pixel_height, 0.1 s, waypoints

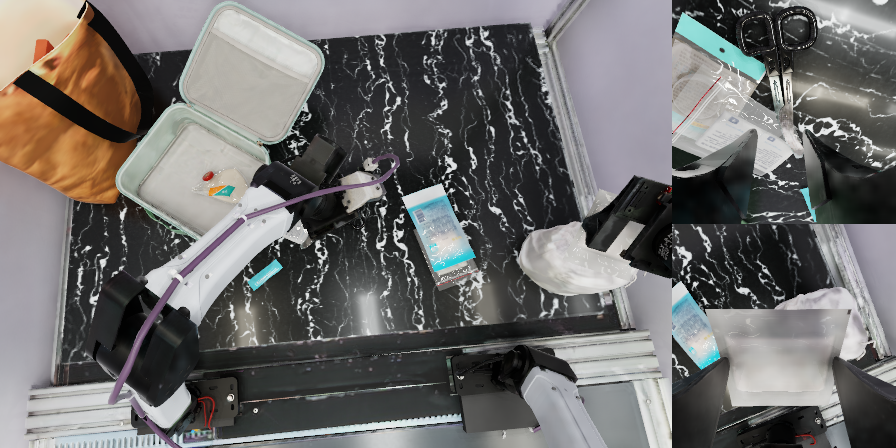R 399 497 105, 21 75 63, 95 0 -31, 85. L -26 714 173, 36 93 8, 37 -6 -93, 38. Camera 768, 0 97 23, 100 0 0

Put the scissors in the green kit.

R624230271500500500494 L333219054507495498501
